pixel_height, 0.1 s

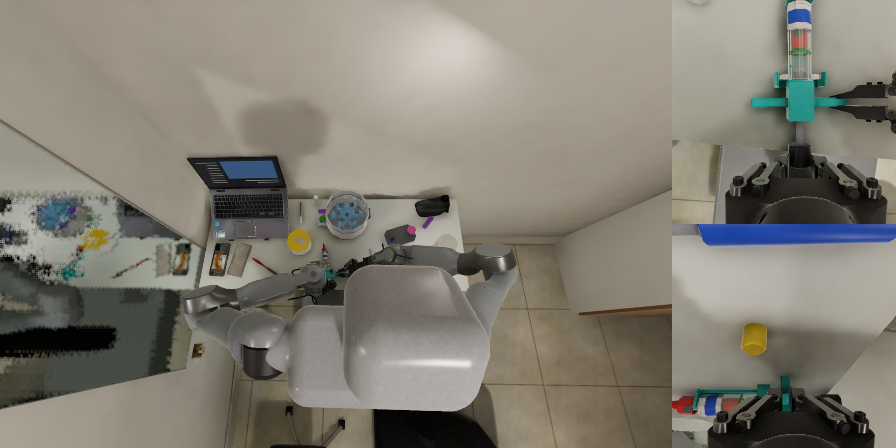R -20 1281 250, -76 64 -9, 11 -1 -99, 10. L -57 1274 184, 13 99 3, 98 -14 11, 25. Camera 1296, -2 93 36, 100 2 0

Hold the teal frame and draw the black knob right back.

R337274015500500500490 L329292022499501500475
